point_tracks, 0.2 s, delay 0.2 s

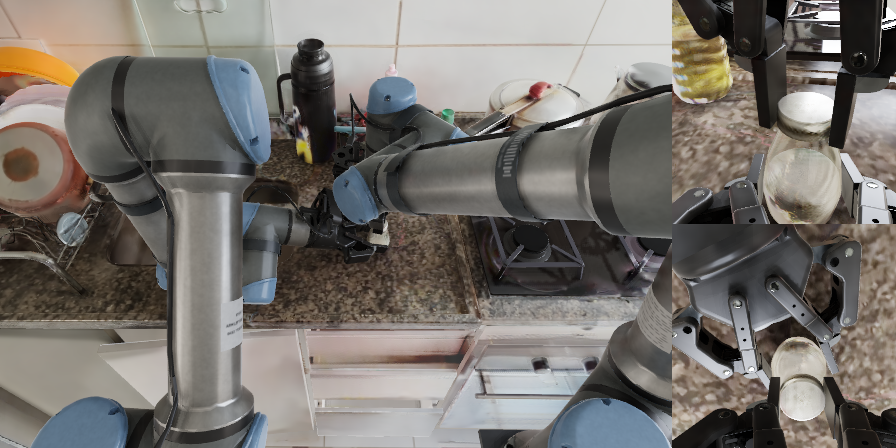R 92 -2 890, 1 65 76, 26 -74 63, 31. L 96 33 933, 92 13 38, 16 75 -64, 50. Camera 758, -1 -65 -76
0: (383.8, 181.8, 0.799)
1: (377.3, 232.0, 0.874)
2: (381.8, 214.4, 0.906)
10: (329.3, 232.5, 0.888)
11: (383.2, 251.5, 0.910)
12: (376.0, 226.9, 0.955)

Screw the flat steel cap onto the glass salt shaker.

0: (383.7, 179.7, 0.796)
1: (376.4, 233.5, 0.866)
2: (382.5, 209.9, 0.909)
10: (326.7, 232.9, 0.887)
11: (382.6, 258.7, 0.898)
12: (371.7, 221.0, 0.967)
